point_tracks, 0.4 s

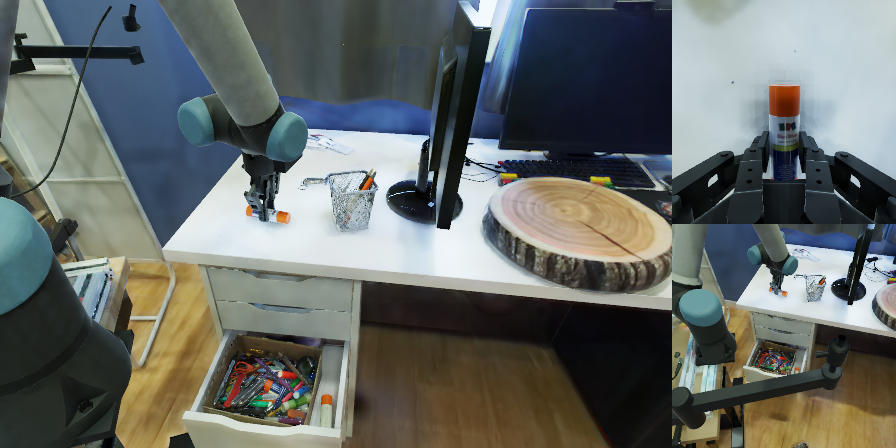R -162 -31 854, -1 82 57, -31 54 -79, 26. Camera 490, 1 -82 -57
0: (261.5, 163.5, 0.786)
1: (271.0, 205.7, 0.872)
2: (262.1, 215.7, 0.836)

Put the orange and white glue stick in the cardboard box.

0: (260.6, 155.0, 0.776)
1: (267.9, 201.3, 0.852)
2: (263.9, 205.6, 0.836)
